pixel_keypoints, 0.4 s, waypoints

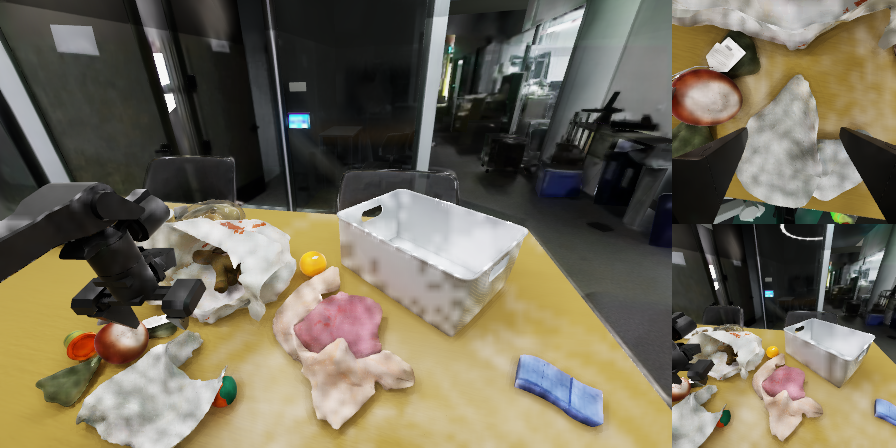R -309 174 482, 3 82 58, 100 0 -6, 86. Camera 480, -3 -89 -46

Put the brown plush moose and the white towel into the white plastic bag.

R305615562306679549361681549
